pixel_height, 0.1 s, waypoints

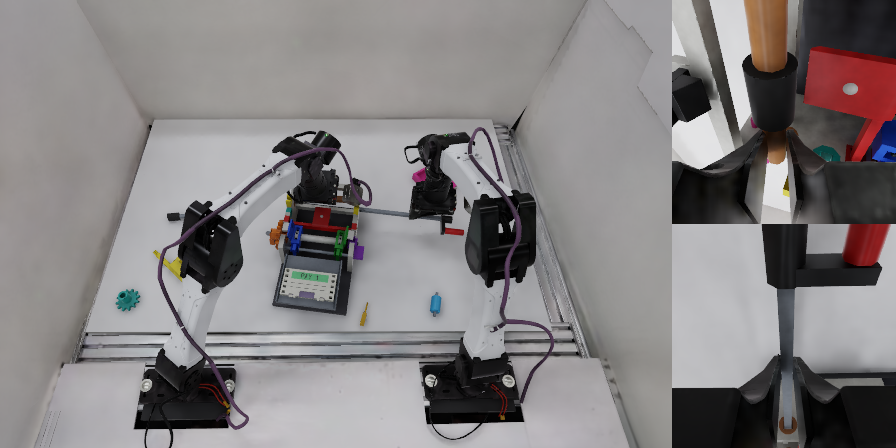R 199 860 561, 5 100 -1, -14 -1 -99, 8. L -73 834 598, 13 95 29, -10 30 -95, 17. Camera 946, 0 85 53, 100 0 0

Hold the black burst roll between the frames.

R415214086501499500492 L308198104499501500483
